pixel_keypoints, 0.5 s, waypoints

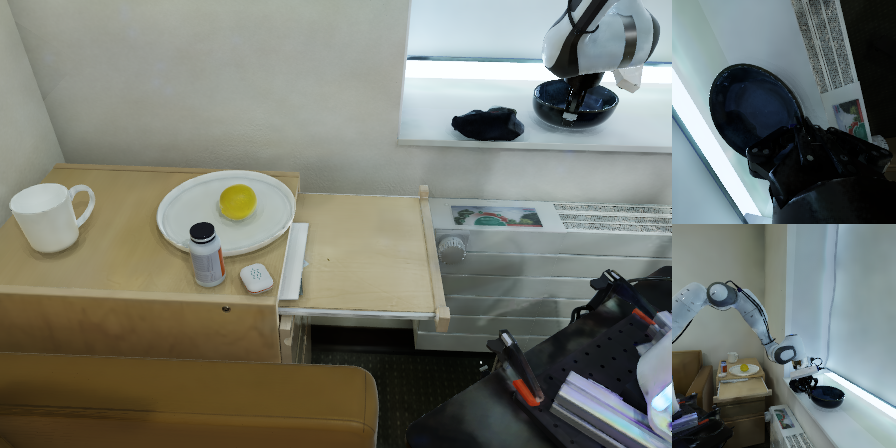R 528 -238 1175, 13 57 81, -44 77 -47, 8. Camera 829, 0 -77 -64

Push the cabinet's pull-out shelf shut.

R745281498734332504728359491
